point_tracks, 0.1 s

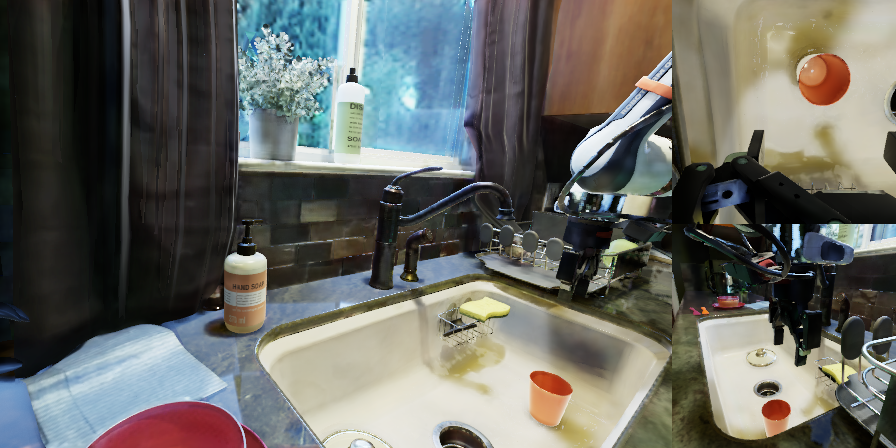R 488 154 675, -12 98 16, -80 1 -60, 87. Camera 291, 7 -98 -20
0: (585.7, 242.4, 0.656)
1: (580.8, 295.1, 0.707)
2: (561.8, 302.5, 0.643)

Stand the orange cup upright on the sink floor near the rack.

done
